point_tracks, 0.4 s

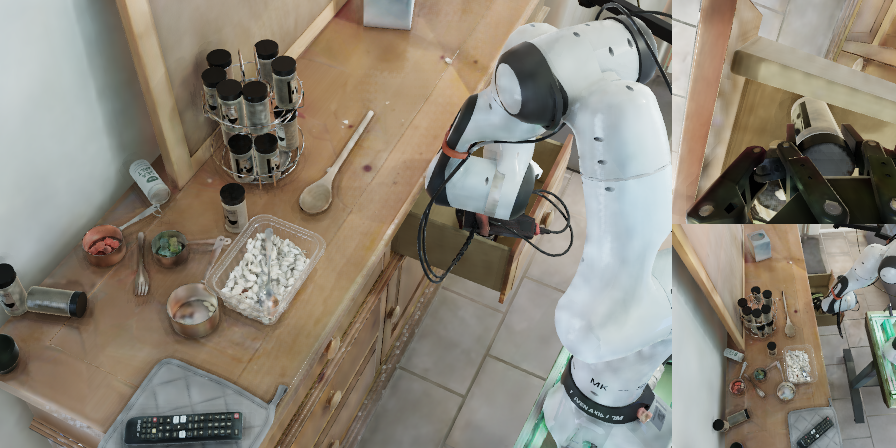R 307 26 1744, -2 58 82, -99 -13 6, 43. Camera 1462, 0 -64 -77
0: (493.4, 202.1, 1.646)
1: (498.4, 238.6, 1.742)
2: (467.9, 234.5, 1.746)

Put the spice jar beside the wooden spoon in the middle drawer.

0: (487.6, 198.2, 1.660)
1: (481.6, 232.7, 1.758)
2: (470.6, 231.1, 1.759)
